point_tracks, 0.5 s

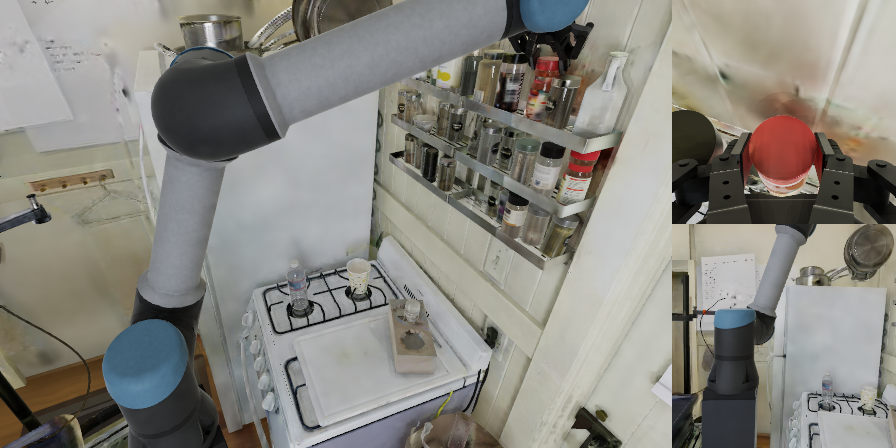R 390 -297 691, 50 36 79, 68 39 -62, 41. Camera 999, 0 -84 -54
0: (544.7, 8.8, 0.597)
1: (532.5, 59.6, 0.710)
2: (566.7, 63.9, 0.672)

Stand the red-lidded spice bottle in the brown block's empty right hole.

0: (544.9, -19.0, 0.572)
1: (543.4, 39.4, 0.673)
2: (555.4, 40.5, 0.660)
